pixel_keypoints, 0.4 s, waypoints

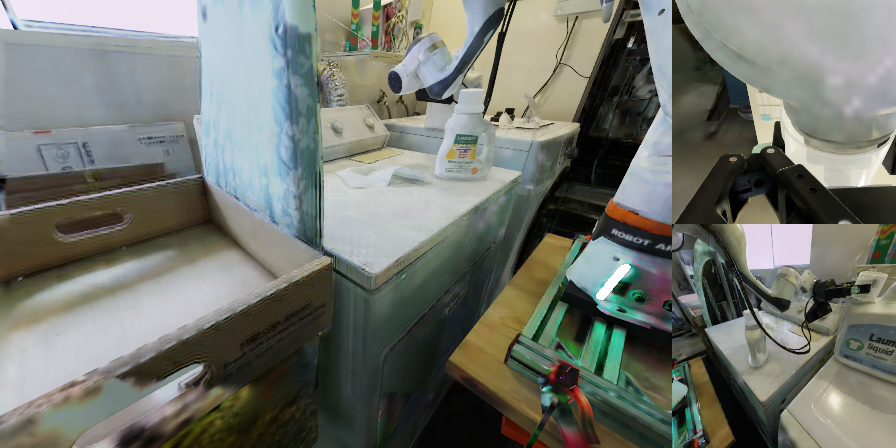R 448 -590 975, 78 -46 43, -61 -41 67, 63. Camera 247, -1 -89 -46

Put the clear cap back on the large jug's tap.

R603267499638257490610257508
